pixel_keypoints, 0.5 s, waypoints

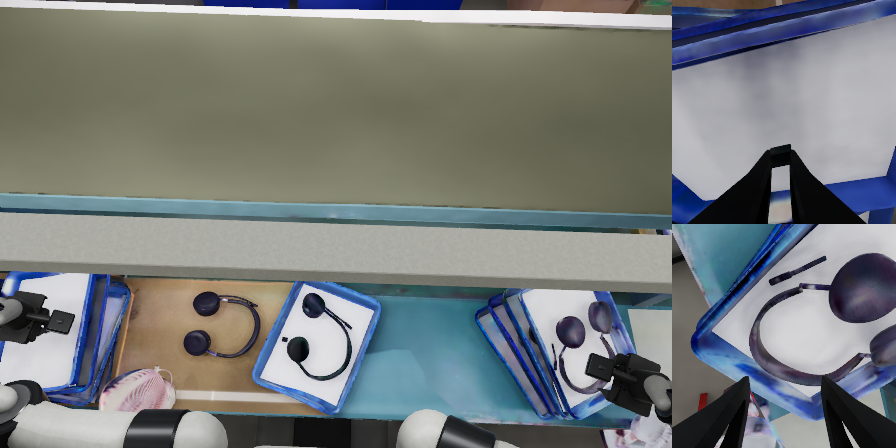R 557 317 1003, -15 17 97, 37 -90 22, 48. L -643 228 1072, -1 45 89, -15 88 -45, 12. Camera 1298, 1 -42 -91

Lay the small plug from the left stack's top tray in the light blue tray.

R814743500765756499773704501 L232619448254647458258633453
